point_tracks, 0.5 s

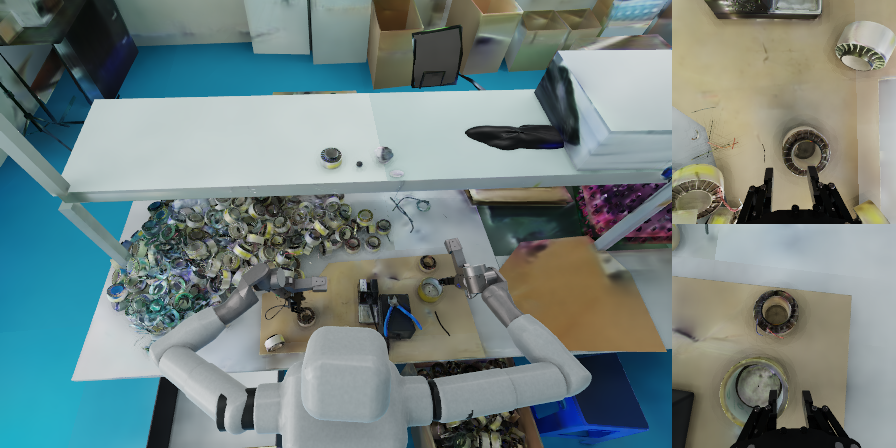R 408 211 1323, -8 18 98, 98 -15 11, 27. L -120 287 1268, 31 51 81, 5 84 -54, 37. Camera 1307, 1 -54 -84
0: (459.0, 279.8, 1.205)
1: (439.5, 281.7, 1.320)
2: (451.4, 279.7, 1.325)
10: (288.2, 292.5, 1.172)
11: (302.2, 312.1, 1.253)
12: (302.3, 296.7, 1.284)

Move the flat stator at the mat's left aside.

0: (454.5, 285.1, 1.242)
1: (436.1, 286.8, 1.357)
2: (447.5, 284.8, 1.362)
10: (296.7, 296.7, 1.213)
11: (305.8, 316.3, 1.296)
12: (306.4, 301.2, 1.328)
